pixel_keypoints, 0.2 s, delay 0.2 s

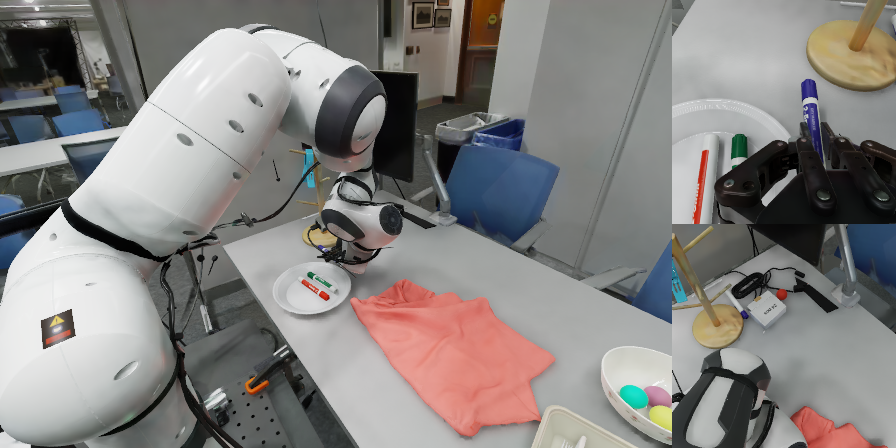R -12 95 1023, -39 30 87, 79 -37 48, 17. Camera 639, -6 -87 -49

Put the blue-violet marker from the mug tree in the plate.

R491564381469580392476576386
